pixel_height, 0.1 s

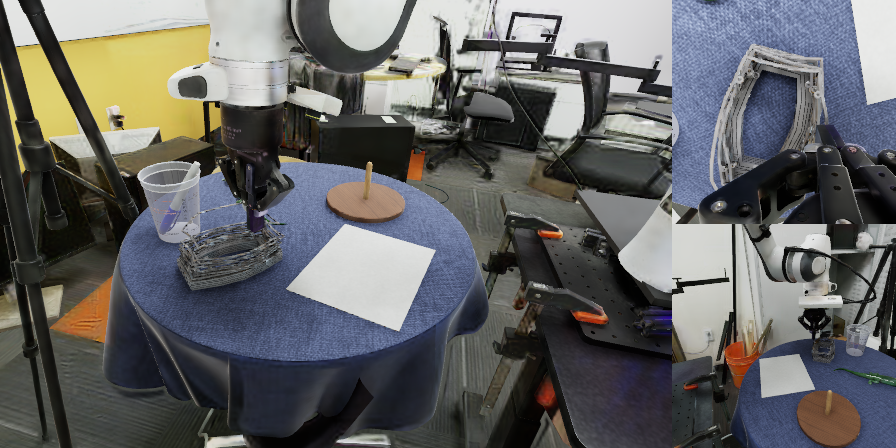R -95 288 475, -1 100 -1, 75 1 -66, 2. Camera 378, 3 52 86, 100 -6 0

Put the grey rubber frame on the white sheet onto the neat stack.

R253227081500500498498
